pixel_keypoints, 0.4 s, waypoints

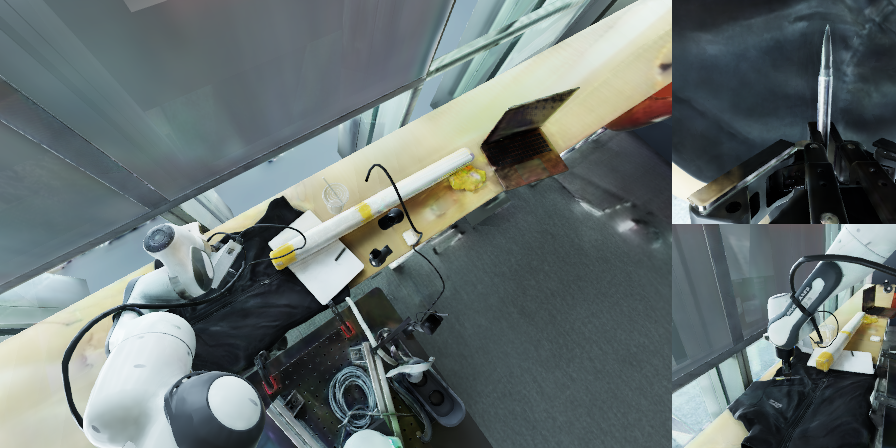R -390 140 925, -1 33 94, -41 86 -30, 8. Camera 986, 2 -33 -94

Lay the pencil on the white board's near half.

R389547416405556425402563428
